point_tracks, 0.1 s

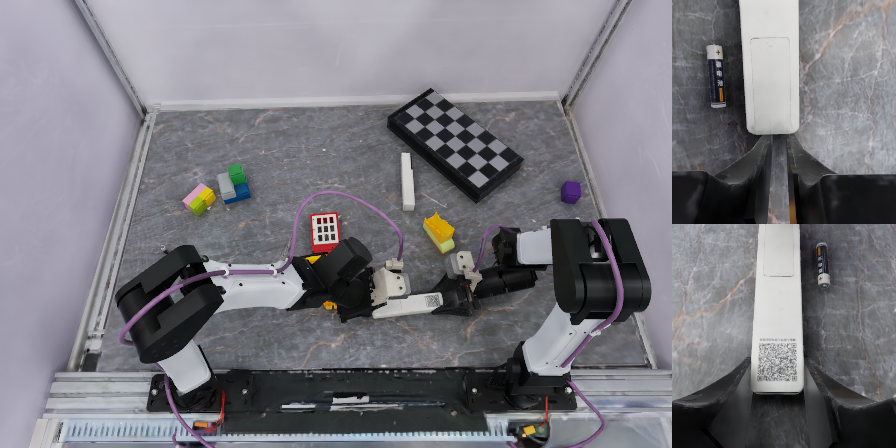R 206 162 979, -91 28 30, -10 -86 50, 36. L 68 177 969, 66 34 67, 9 85 -51, 10. Camera 955, -3 -49 -87
0: (492.7, 287.7, 0.944)
1: (437.3, 314.1, 0.965)
2: (431.8, 288.9, 0.993)
10: (330.0, 296.0, 0.889)
11: (369.8, 316.4, 0.961)
12: (368.0, 302.7, 0.977)

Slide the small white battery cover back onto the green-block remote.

0: (492.7, 287.5, 0.944)
1: (436.5, 308.5, 0.974)
2: (433.5, 295.5, 0.989)
10: (335.5, 294.2, 0.888)
11: (375.4, 313.4, 0.962)
12: (373.6, 299.9, 0.976)
